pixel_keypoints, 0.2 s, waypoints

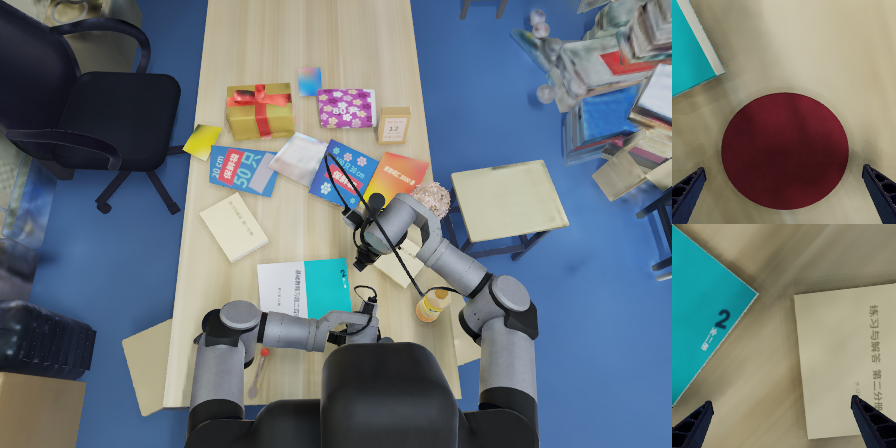R 97 78 1195, -14 26 96, 69 -66 28, 89. L 64 334 1213, 6 25 97, 95 28 -13, 102. Camera 1275, -1 -40 -92

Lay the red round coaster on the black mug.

R547529500523563501548525499 L523684507547695506501672507
